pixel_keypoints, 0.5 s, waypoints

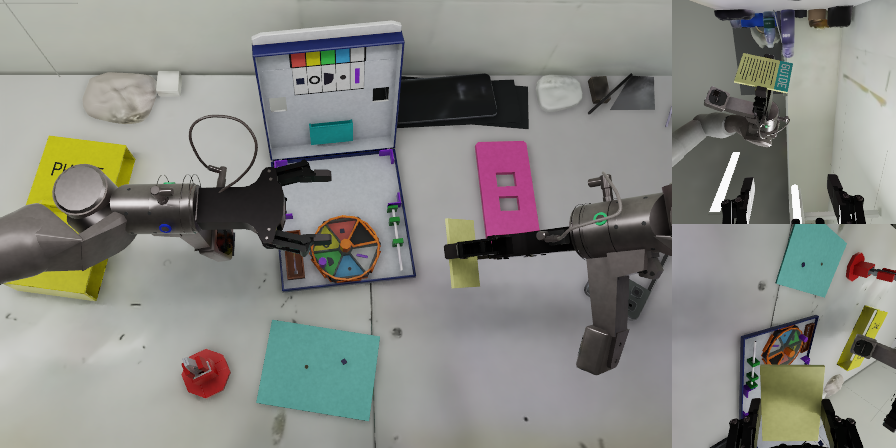R 163 33 734, -69 14 71, -72 -4 -70, 55. L -17 -19 683, 100 -1 -2, -1 -94 34, 69. Camera 863, 1 -34 -94

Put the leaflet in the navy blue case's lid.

R699501492606507458595529495 L380477500485419501485534499
